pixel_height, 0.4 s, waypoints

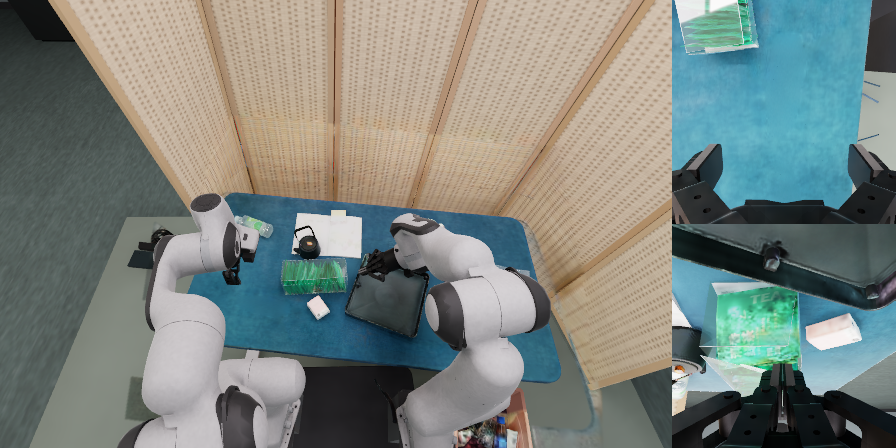R 119 1089 553, -75 66 -3, 4 0 -100, 1. L -280 927 475, 3 100 -1, -7 -1 -100, 85. Camera 1233, 1 82 57, 100 -2 0

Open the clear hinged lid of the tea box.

R363271142500499502499 L240269305499501501500
